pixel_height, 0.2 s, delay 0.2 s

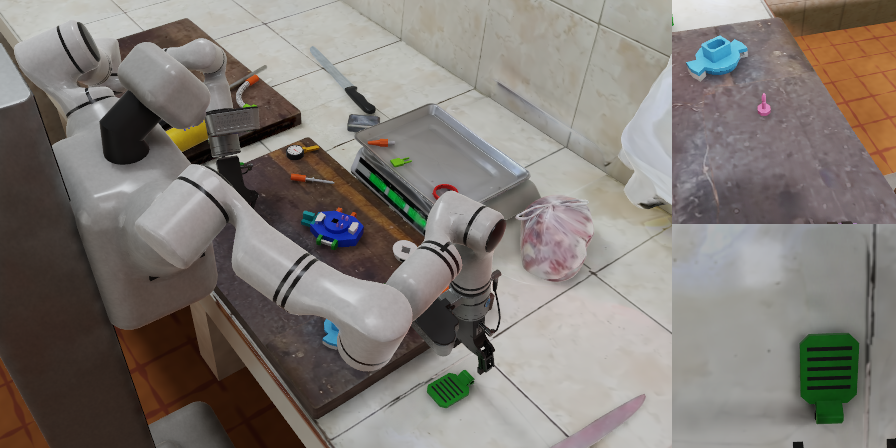R 218 928 687, 14 98 11, -56 -1 83, 59. L -182 920 975, 19 74 -65, -95 -3 -30, 5. Camera 1010, 0 68 73, 100 0 0

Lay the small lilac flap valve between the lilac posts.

R469353082500500500501 L266217097505467499495
